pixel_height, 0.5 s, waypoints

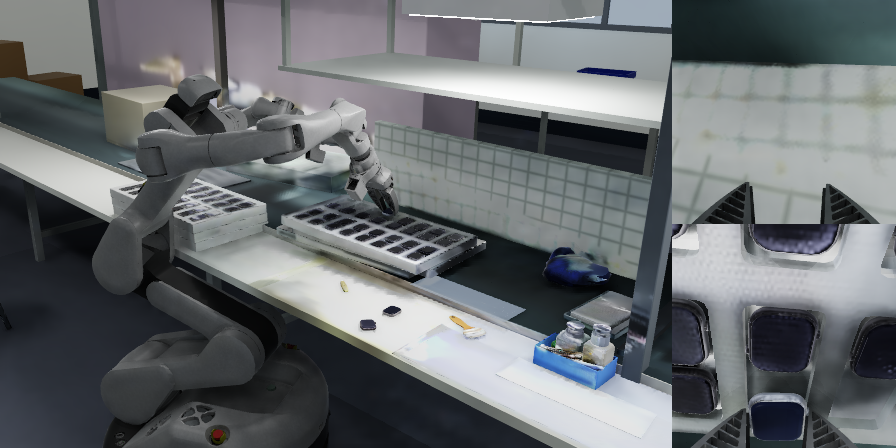R 158 679 1997, 37 81 46, -77 -1 64, 34. L 103 582 2267, 83 46 32, -45 20 87, 43. Camera 810, 0 34 94, 100 0 0

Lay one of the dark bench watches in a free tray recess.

R389210126499500499514 L367154228500500500501
